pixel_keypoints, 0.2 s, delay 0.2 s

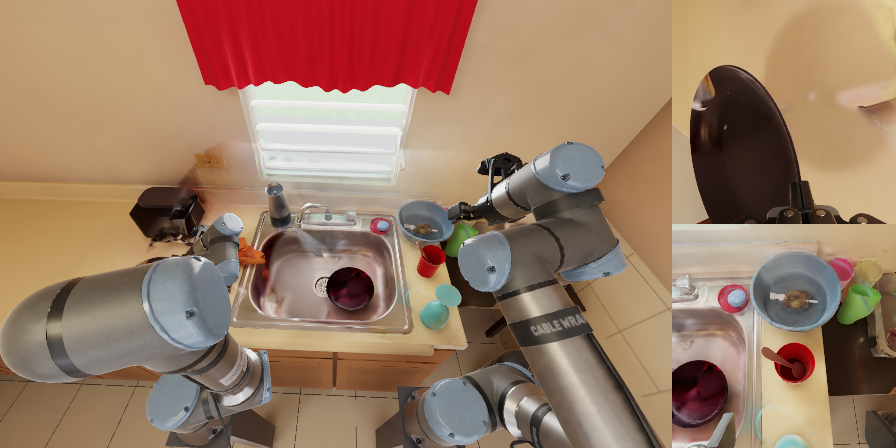R 341 -7 683, 2 24 97, 100 6 -4, 88. L -515 171 896, -70 55 45, 70 40 59, 3. Camera 911, 1 -67 -74

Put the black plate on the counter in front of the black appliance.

L336561568323588555319587562
